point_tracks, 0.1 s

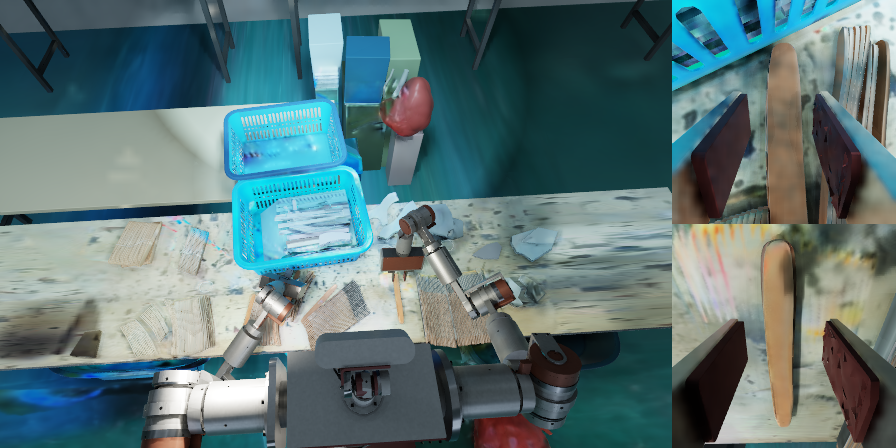R 239 204 1435, 3 67 74, 100 -4 -1, 37. L -167 216 1446, 18 0 98, 95 26 -17, 30. Camera 1402, -2 -51 -86
0: (401.8, 258.6, 1.346)
1: (391.3, 277.8, 1.435)
2: (406.2, 277.2, 1.435)
10: (282.4, 285.5, 1.328)
11: (298.4, 282.2, 1.442)
12: (286.4, 278.5, 1.450)

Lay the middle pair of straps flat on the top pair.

0: (401.8, 258.6, 1.346)
1: (391.4, 277.8, 1.435)
2: (406.1, 277.2, 1.435)
10: (282.4, 286.6, 1.330)
11: (298.2, 283.2, 1.444)
12: (286.1, 279.6, 1.452)
